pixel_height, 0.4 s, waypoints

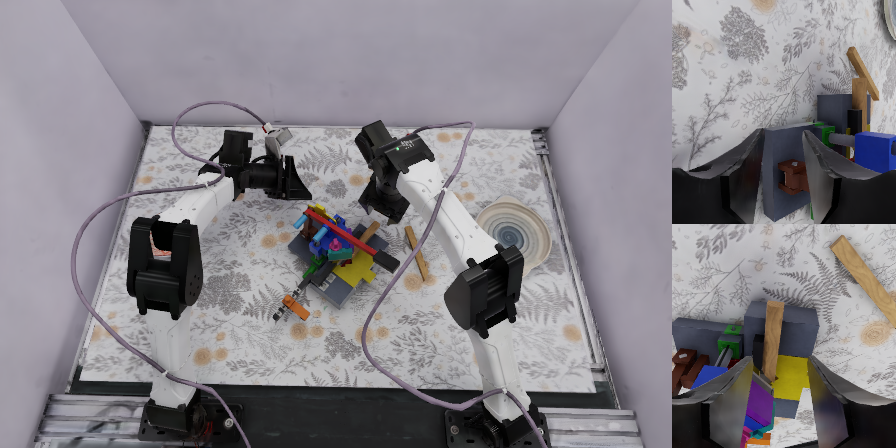R 97 777 425, 10 96 26, 85 6 -52, 44. L -81 822 506, 81 51 29, 58 -65 -49, 32. Camera 909, 0 89 46, 100 0 0

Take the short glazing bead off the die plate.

R376219111495512496499 L304193088500500500501
